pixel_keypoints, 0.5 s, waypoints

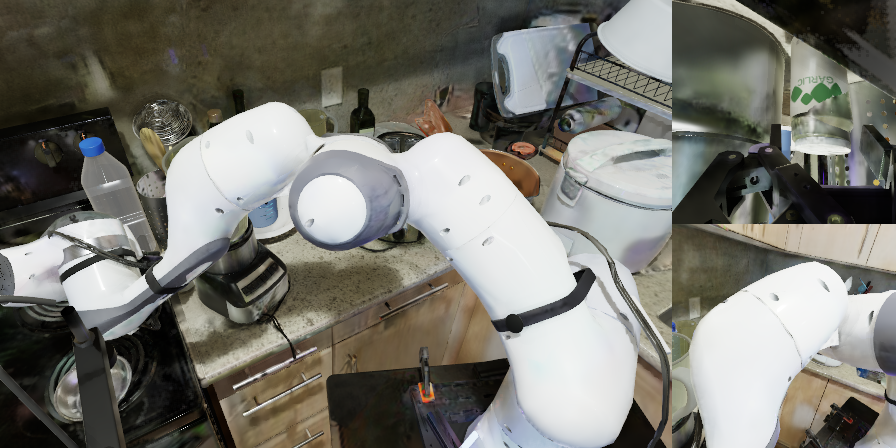R -350 75 901, 29 1 96, -94 -20 28, 61. Camera 746, 0 -75 -66

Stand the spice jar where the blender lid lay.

R300565526357565524322550523
